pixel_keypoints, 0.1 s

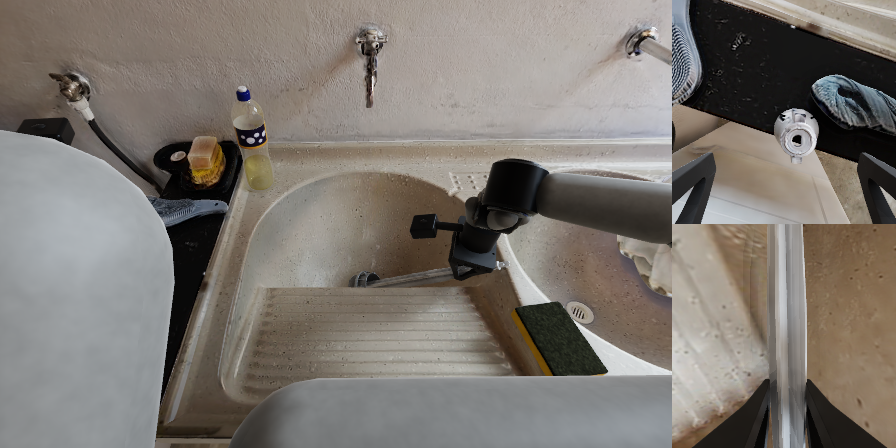R 234 88 623, -2 68 73, 35 -69 64, 21. L -359 -4 430, 34 56 75, 31 69 -66, 89. Base. Camera 479, -1 -69 -72

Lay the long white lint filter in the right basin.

R651489464625564479627551458 L126396500 B500500500
